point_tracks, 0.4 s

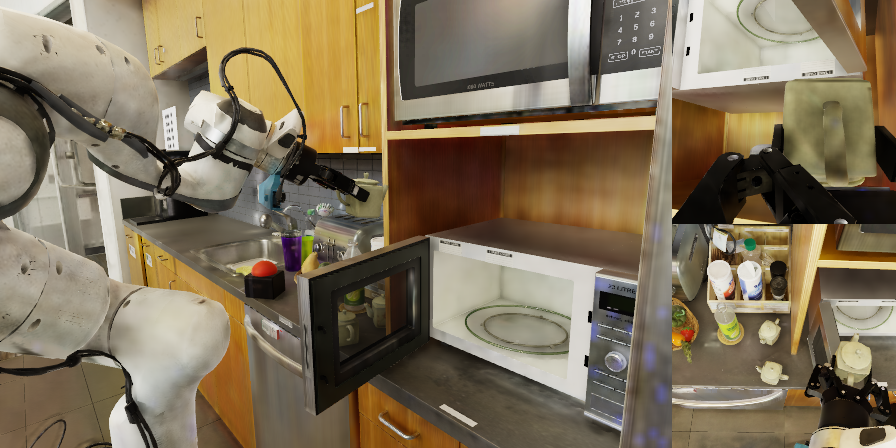R 45 -59 847, 85 40 34, -30 -16 94, 65. Camera 504, -4 -98 -19
0: (306.1, 167.3, 0.806)
1: (366.6, 196.2, 0.807)
2: (351.6, 192.3, 0.887)

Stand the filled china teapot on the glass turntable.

0: (324.8, 162.2, 0.741)
1: (380.9, 195.0, 0.780)
2: (367.4, 193.0, 0.819)
